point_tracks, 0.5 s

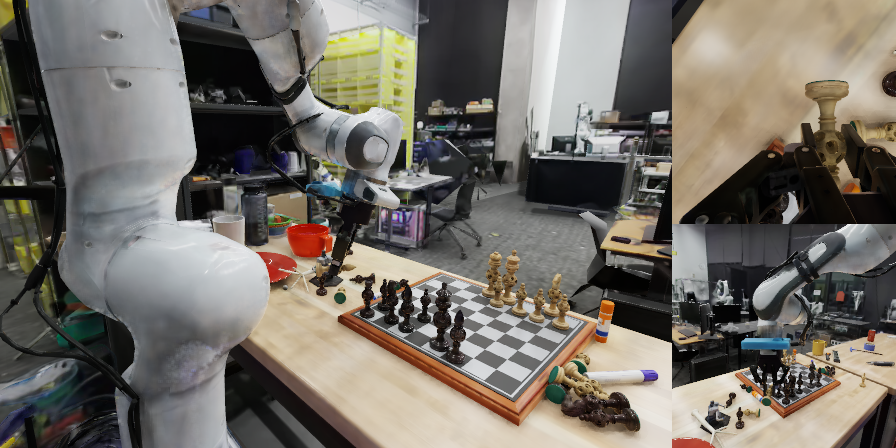R -2 97 804, -32 93 19, 16 -15 98, 26. Camera 398, 0 -97 -25
0: (352.9, 217.1, 0.781)
1: (333.2, 271.1, 0.781)
2: (336.7, 265.5, 0.826)

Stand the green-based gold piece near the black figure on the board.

0: (384.7, 218.3, 0.860)
1: (381.4, 269.7, 0.834)
2: (383.0, 270.0, 0.853)
